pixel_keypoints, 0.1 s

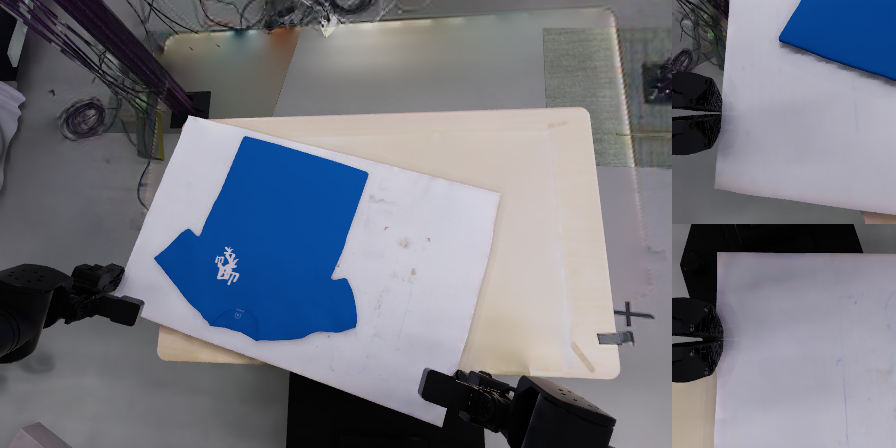R 242 324 788, -6 19 98, 33 -92 20, 0. L -518 121 924, -8 -6 100, -34 94 2, 0. Camera 881, -12 -20 -97

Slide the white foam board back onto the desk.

R644785494615768494619753495 L276572506300565506305549505
